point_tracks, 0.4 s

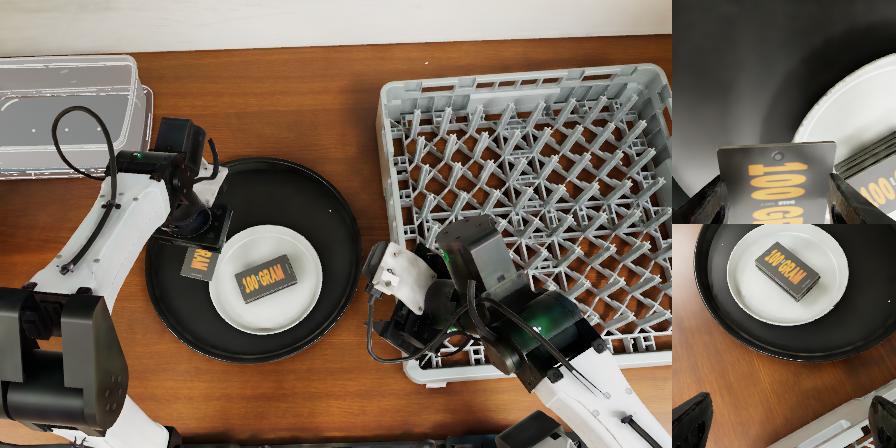R 64 96 721, -60 4 80, 41 -84 35, 78. L -205 21 877, 4 31 95, 98 18 -10, 49. Camera 900, -2 -37 -93
0: (457.8, 305.6, 0.625)
1: (371.1, 332.8, 0.704)
2: (399.7, 265.5, 0.738)
10: (183.0, 211.8, 0.763)
11: (226.9, 241.3, 0.873)
12: (185.3, 233.5, 0.880)

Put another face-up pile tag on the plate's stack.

0: (462.2, 308.5, 0.626)
1: (374.9, 332.9, 0.706)
2: (404.7, 266.1, 0.739)
10: (241.9, 222.3, 0.749)
11: (272.1, 265.2, 0.851)
12: (249.5, 232.3, 0.872)
